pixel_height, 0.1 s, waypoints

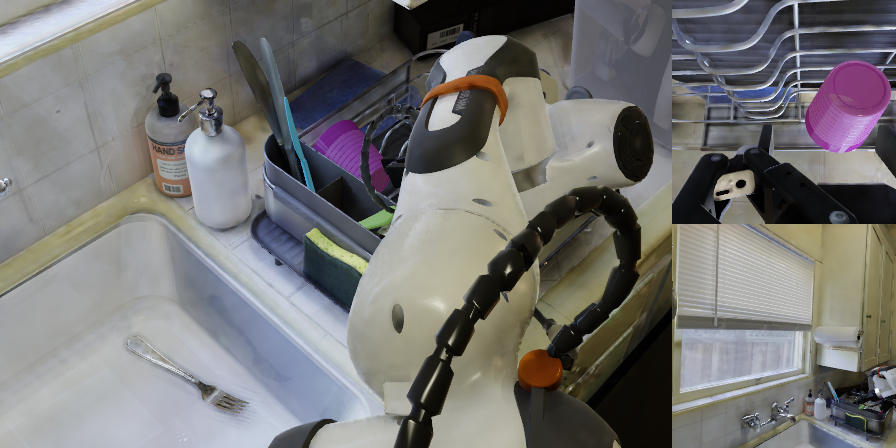R 94 739 815, -51 60 62, -76 2 -64, 77. Camera 868, 0 73 68, 100 0 0

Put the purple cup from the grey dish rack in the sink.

R401169118498489501499
